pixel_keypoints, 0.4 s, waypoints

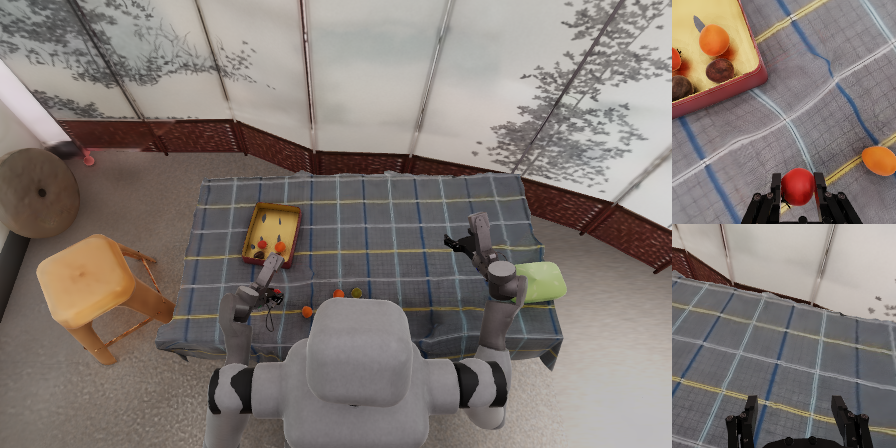R 381 34 1276, -18 -43 89, 97 -25 8, 70. L -199 230 1367, 24 6 97, 88 41 -25, 30. Camera 1397, -1 -48 -88

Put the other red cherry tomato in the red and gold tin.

L422539552437544551426539547
